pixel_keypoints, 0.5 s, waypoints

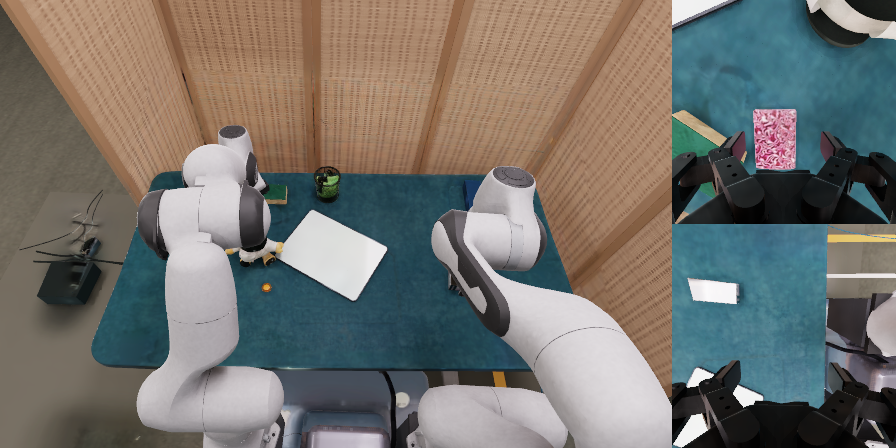R 292 122 952, -4 62 78, -5 78 -62, 85. L -286 -55 1335, -4 58 82, -79 48 -38, 74. Camera 1136, 3 -57 -82

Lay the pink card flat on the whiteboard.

L410445526405488527427471522
